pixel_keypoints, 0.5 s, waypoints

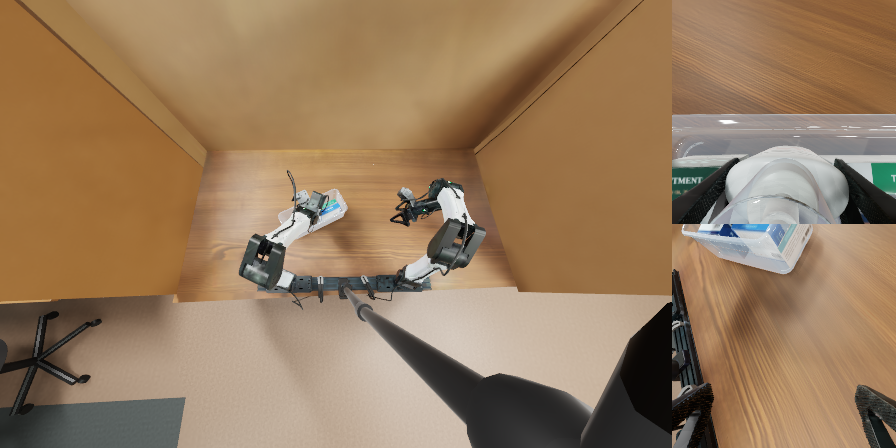R 264 -42 830, -73 21 65, 45 -57 68, 92. L -139 -67 913, -26 -21 94, 89 -42 15, 61. Camera 922, 0 -32 -95

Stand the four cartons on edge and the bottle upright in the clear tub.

R587475500556498494562475505 L475486501480474503462487500
